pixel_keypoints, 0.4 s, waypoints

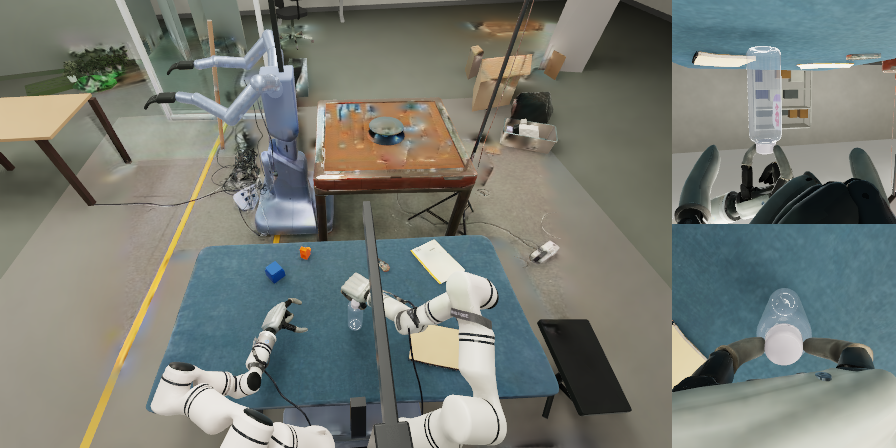R 70 279 1152, 3 68 74, -72 -50 49, 33, tips 5 98 123, -4 129 139, -16 84 83, -30 82 72, -46 85 63. L -125 338 1183, 94 -5 34, -27 -71 65, 94, tips 25 68 142, 31 150 143, 36 81 84, 45 81 68, 59 83 57. Camera 1236, -3 -67 -74

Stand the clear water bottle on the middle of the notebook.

R570604470568633480563628466 L433646500463616503469662497t500500500
